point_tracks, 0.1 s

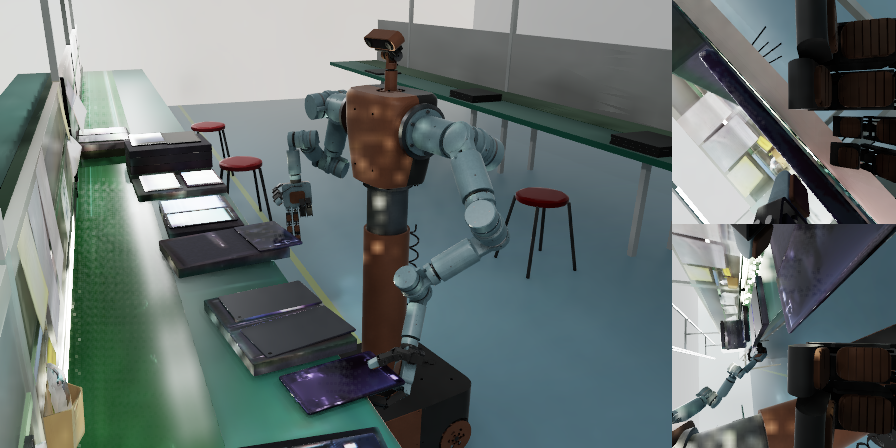R -170 -33 2340, -1 34 -94, -47 -83 -29, 142, tips -79 -43 124, -124 -202 93, -99 -214 89, -14 -82 62, 5 -92 52. L 73 360 1514, -94 -28 -19, -27 96 -7, 42, tips -74 77 106, -77 127 112, -55 142 112, -12 83 63, 8 92 53. Base. Camera 858, 0 -94 -34
0: (291.8, 204.7, 2.453)
1: (300.1, 233.3, 2.364)
2: (278.1, 196.0, 2.317)
3: (-0.079, -0.043, 0.124)
4: (-0.124, -0.202, 0.093)
5: (-0.099, -0.214, 0.089)
6: (-0.014, -0.082, 0.062)
7: (0.005, -0.092, 0.052)
10: (413.7, 388.2, 1.538)
11: (363.5, 389.6, 1.512)
12: (370.4, 363.9, 1.516)
13: (-0.074, 0.077, 0.106)
14: (-0.077, 0.127, 0.112)
15: (-0.055, 0.142, 0.112)
16: (-0.012, 0.083, 0.063)
17: (0.008, 0.092, 0.053)
base: (0.000, 0.000, 0.000)

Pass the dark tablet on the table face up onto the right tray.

0: (284.4, 203.3, 2.450)
1: (300.1, 227.3, 2.357)
2: (271.1, 193.6, 2.313)
10: (413.8, 388.2, 1.538)
11: (363.4, 390.0, 1.512)
12: (370.5, 363.5, 1.516)
13: (-0.074, 0.078, 0.105)
15: (-0.055, 0.141, 0.112)
16: (-0.012, 0.083, 0.062)
